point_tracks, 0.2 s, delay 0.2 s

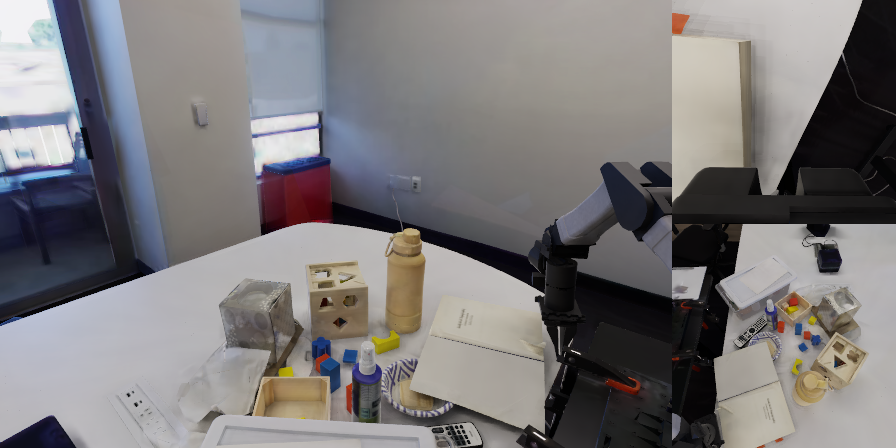R 480 276 848, 11 95 30, 93 0 -36, 6. Camera 619, -2 -93 -37
0: (563.1, 302.8, 0.813)
1: (552.9, 351.8, 0.853)
2: (566.5, 353.3, 0.844)

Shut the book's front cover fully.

0: (554.2, 304.8, 0.824)
1: (546.3, 352.3, 0.866)
2: (560.3, 353.7, 0.855)
